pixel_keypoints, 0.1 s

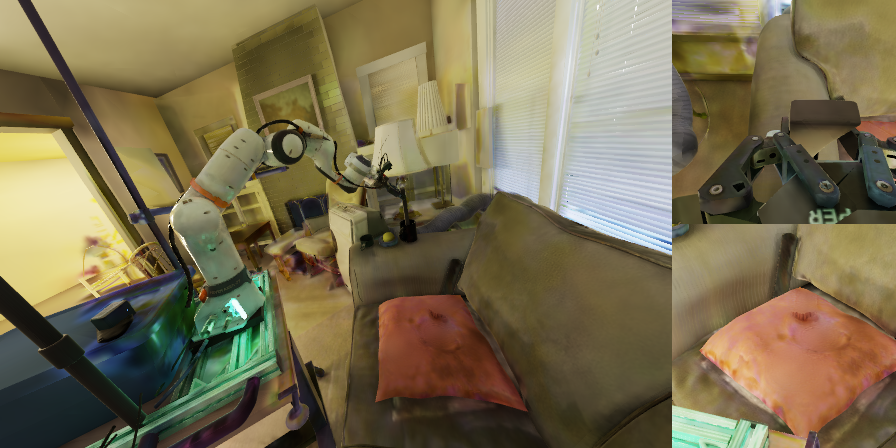R 346 -141 1014, 83 56 4, -20 37 -91, 54. Camera 797, -25 -91 -34

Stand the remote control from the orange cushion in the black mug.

R549448512567465497567468533
